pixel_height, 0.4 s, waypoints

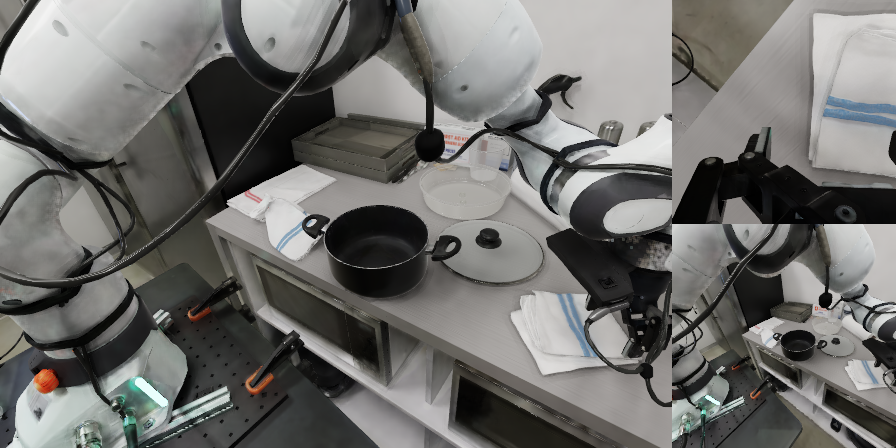R 371 516 378, -1 100 0, -3 0 100, 84. Camera 609, -7 56 82, 99 12 0

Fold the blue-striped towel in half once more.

R608332091500500500496
